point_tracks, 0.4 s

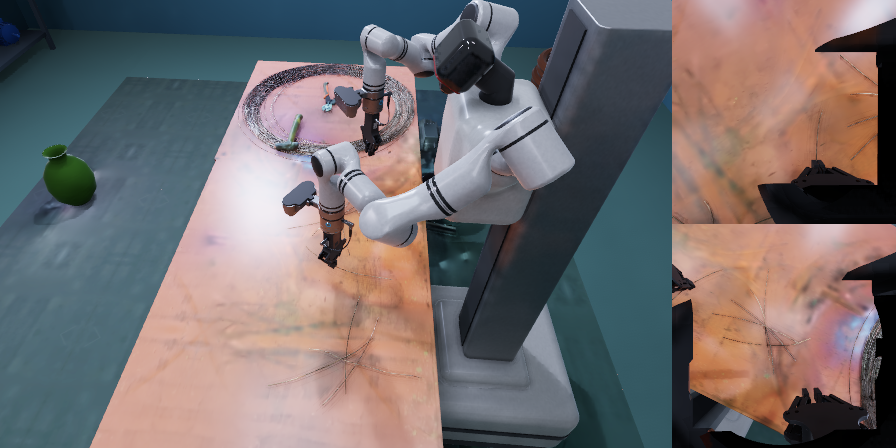R 99 -215 1320, 0 70 71, -41 -65 64, 12. L -9 101 1150, 0 70 71, 57 -58 58, 1. Camera 930, 0 -70 -71
0: (372.1, 114.7, 1.234)
1: (372.4, 153.5, 1.310)
2: (367.3, 147.5, 1.330)
10: (332.3, 231.1, 1.064)
11: (334.9, 260.9, 1.156)
12: (330.1, 266.2, 1.144)

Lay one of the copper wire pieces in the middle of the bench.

0: (370.6, 117.3, 1.230)
1: (370.6, 156.1, 1.306)
2: (366.3, 149.9, 1.327)
10: (332.8, 230.6, 1.066)
11: (335.2, 260.5, 1.157)
12: (330.7, 265.5, 1.146)
